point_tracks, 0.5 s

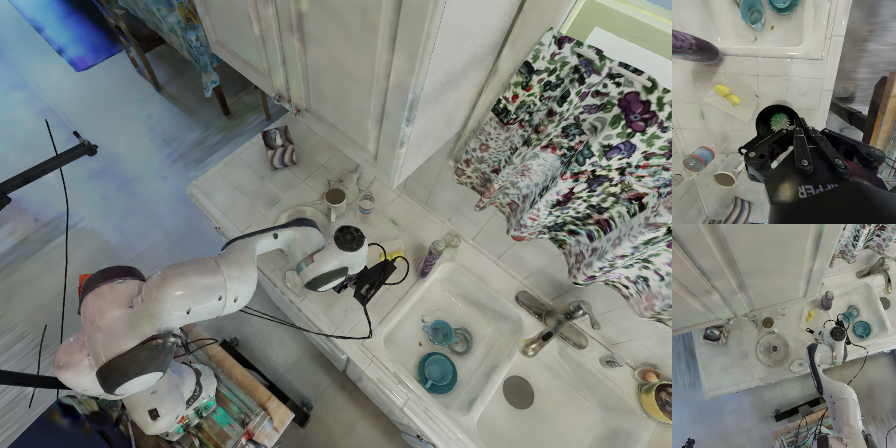R 43 178 1080, 4 42 91, -65 70 -30, 4. Camera 1438, 0 -45 -89
0: (349.7, 270.2, 0.972)
1: (352.4, 279.0, 1.084)
2: (347.3, 284.9, 1.077)

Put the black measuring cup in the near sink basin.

0: (378.0, 290.4, 0.963)
1: (376.9, 297.8, 1.074)
2: (372.8, 302.8, 1.068)
